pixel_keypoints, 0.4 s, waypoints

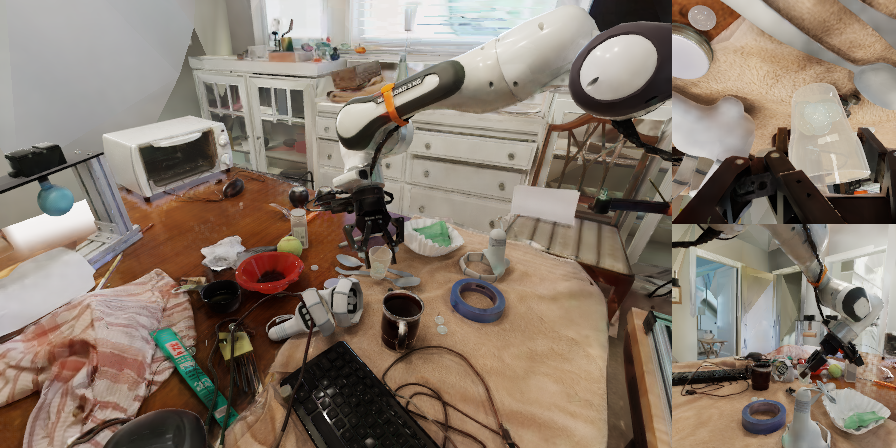R 98 86 748, 16 97 -17, 98 -13 15, 51. Camera 528, -1 -86 -51

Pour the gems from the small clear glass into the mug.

R551467335553555418568551395
